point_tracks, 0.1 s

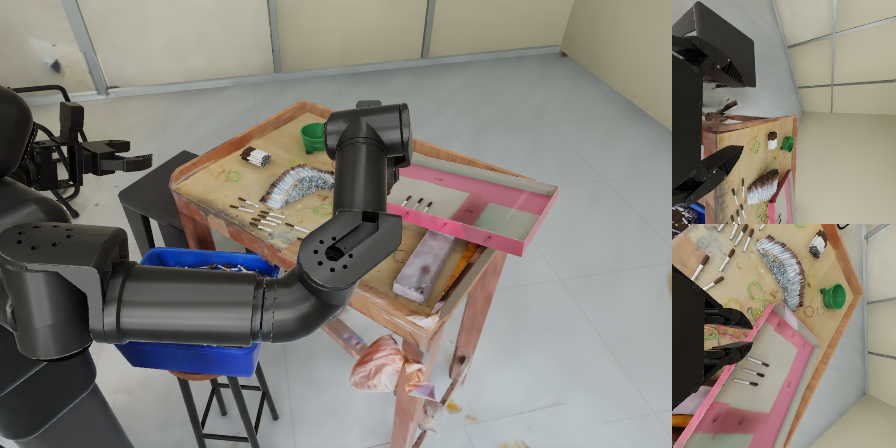R 81 -71 1028, 9 23 97, 100 -3 -8, 22. L -459 -174 1138, 61 -23 76, 77 39 -51, 94. Camera 695, 0 -77 -64
0: (372.4, 173.3, 0.912)
1: (363.5, 191.9, 1.030)
2: (382.8, 191.3, 1.026)
10: (96.9, 158.2, 1.047)
11: (160.1, 159.7, 1.109)
12: (133.3, 145.0, 1.167)

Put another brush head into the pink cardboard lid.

0: (365.3, 180.1, 0.907)
1: (352.1, 199.1, 1.023)
2: (371.4, 196.9, 1.024)
